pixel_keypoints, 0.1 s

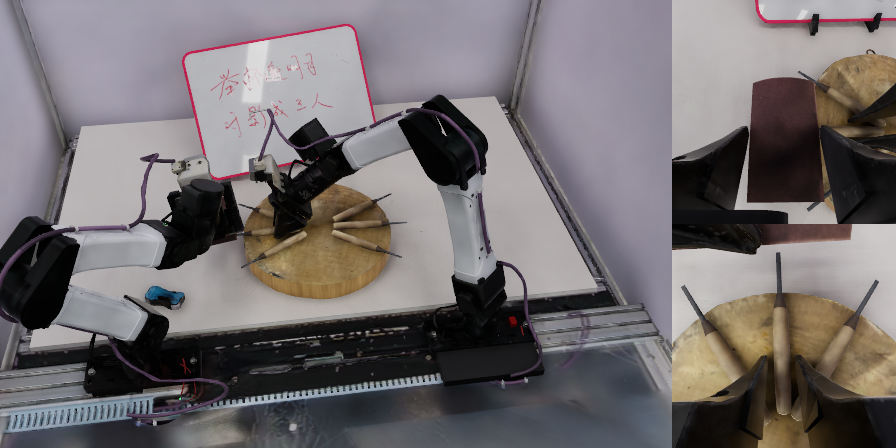R -122 6 1406, -76 54 36, -13 -67 73, 28. L -234 -14 1345, -2 -38 93, 97 -22 -6, 66. Camera 1041, 0 -72 -69

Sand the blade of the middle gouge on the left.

R485456500442518498440492502 L376522498401475496369488497
